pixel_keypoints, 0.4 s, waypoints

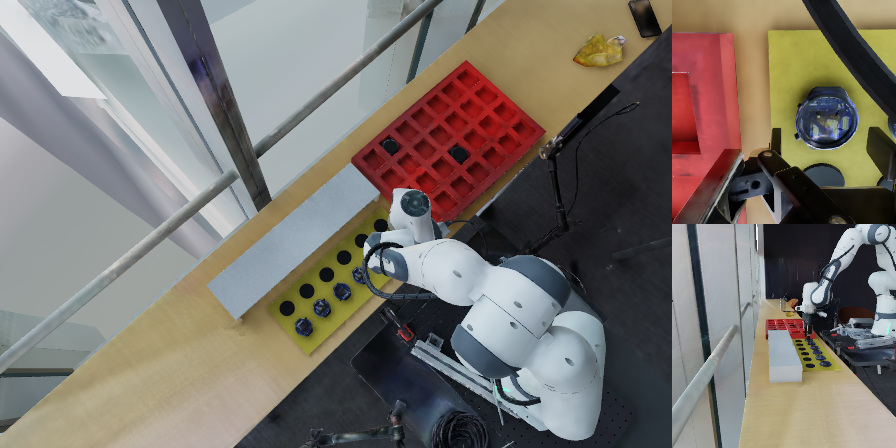R 177 38 1482, -1 26 97, -74 65 -18, 67. Camera 1466, 1 -28 -96

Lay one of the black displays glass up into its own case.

R552483499557488499538514500
